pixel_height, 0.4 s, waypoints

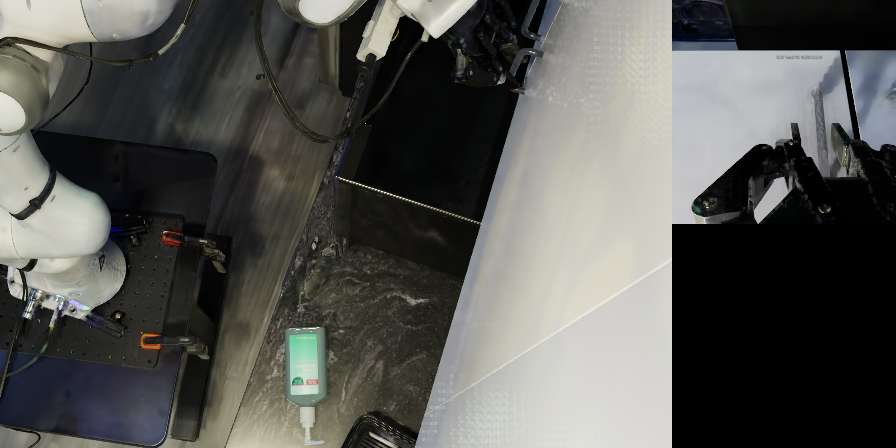R 226 935 481, 67 70 -25, 33 2 94, 33. Camera 1517, 0 96 28, 100 0 0

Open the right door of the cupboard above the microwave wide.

R512068578502499500468
